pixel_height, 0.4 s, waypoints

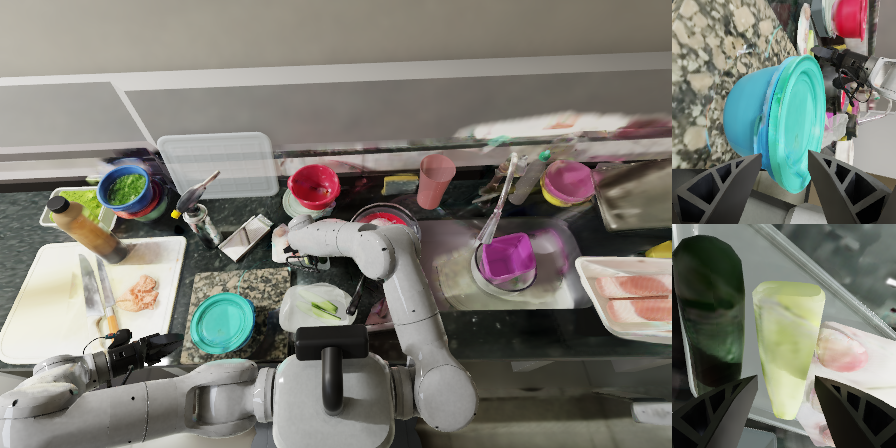R -115 1099 593, -11 92 36, -91 6 -41, 42. L -426 985 236, 76 46 46, 39 -89 24, 44. Camera 1136, 0 85 52, 100 0 0

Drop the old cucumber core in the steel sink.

R304244027500500500500 L178341152500500500501
